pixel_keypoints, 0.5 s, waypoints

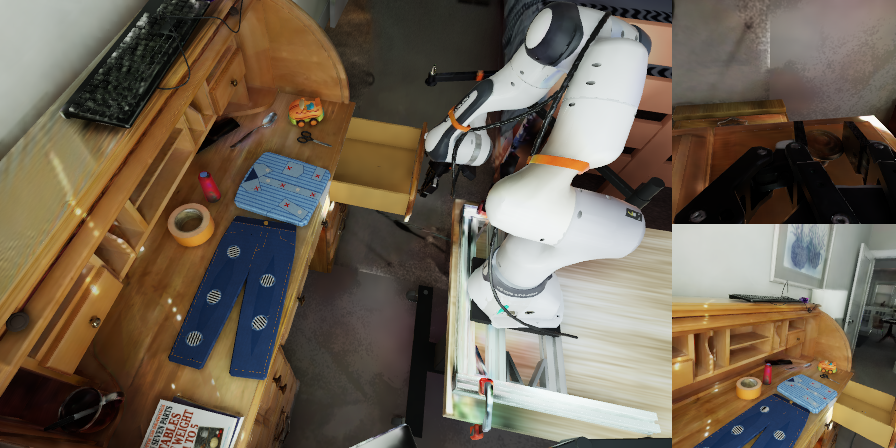R 304 -115 1346, -25 62 75, -21 72 -66, 34. Camera 1109, 0 -53 -85

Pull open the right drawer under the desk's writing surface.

R614417499598452492598459506
